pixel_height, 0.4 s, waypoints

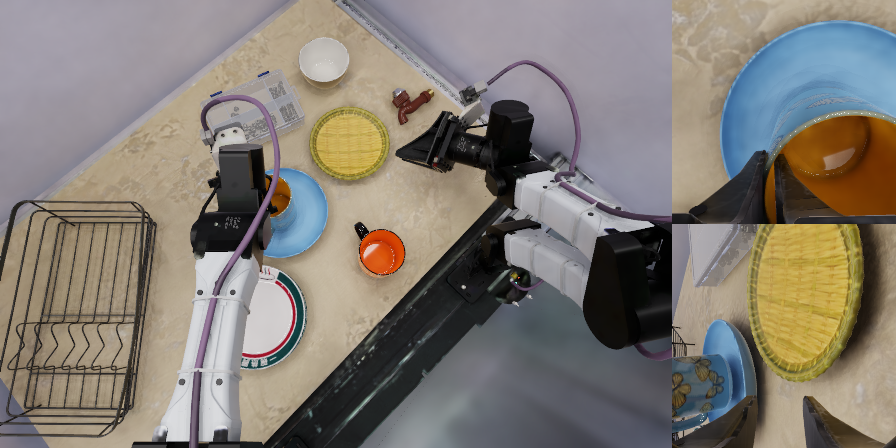R 137 678 315, -79 41 46, 51 85 12, 29. L -166 646 201, -29 79 55, 92 7 38, 6. Camera 767, -1 97 24, 100 1 0

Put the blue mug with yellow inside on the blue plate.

R385141150516496497491 L252203113500502498494
